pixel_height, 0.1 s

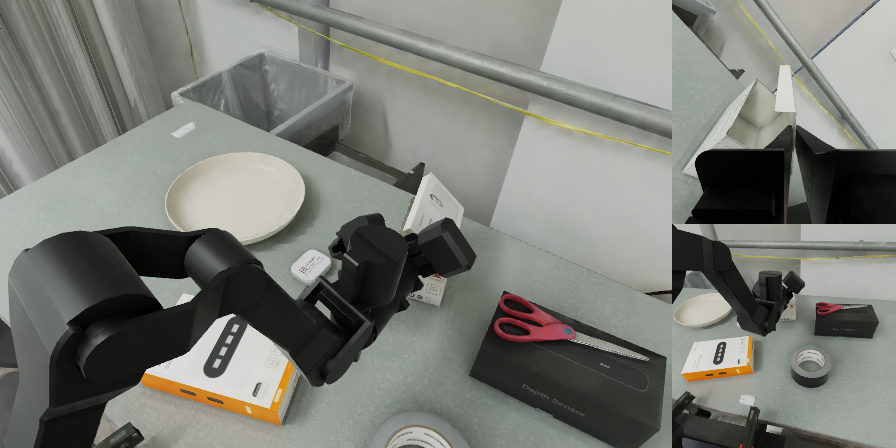R 118 453 436, 52 19 83, 64 -73 -24, 1. Camera 581, 0 70 72, 100 0 0

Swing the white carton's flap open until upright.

R426237135507505516499
